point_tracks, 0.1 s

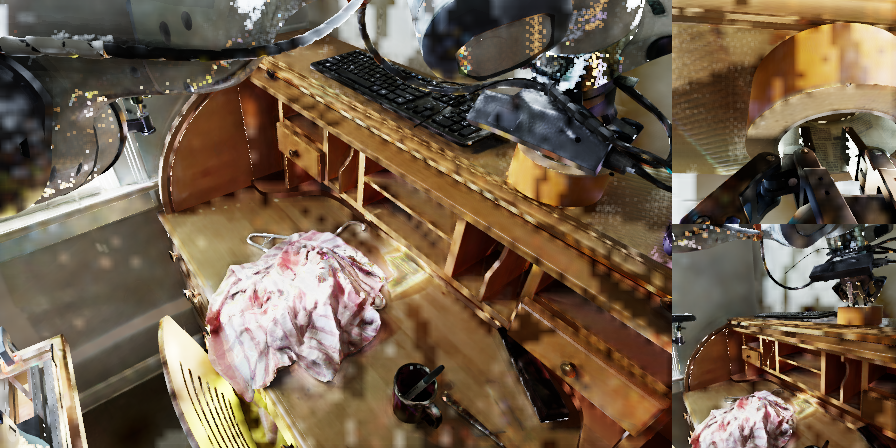R 306 -91 535, 42 42 80, -64 -49 59, 27. Camera 730, 0 -77 -63
0: (575.6, 91.6, 0.438)
1: (589.2, 161.7, 0.521)
2: (553.8, 147.4, 0.549)

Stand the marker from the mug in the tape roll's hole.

0: (574.6, 60.3, 0.408)
1: (589.2, 141.2, 0.489)
2: (551.9, 127.0, 0.518)
